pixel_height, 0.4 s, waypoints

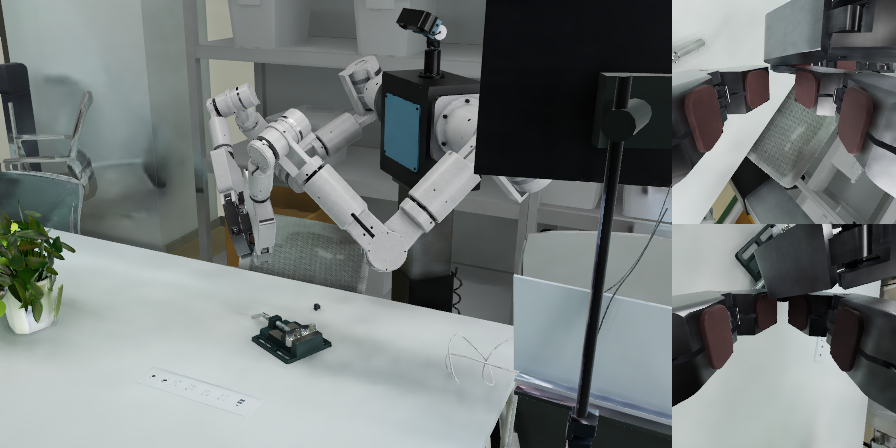R -229 709 1716, 24 70 -67, -21 -64 -74, 18. L -202 700 1734, -11 74 67, -24 -67 70, 23. Camera 885, 0 34 94, 100 0 0

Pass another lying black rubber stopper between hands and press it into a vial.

R245255174501500500499 L257249185500500500495
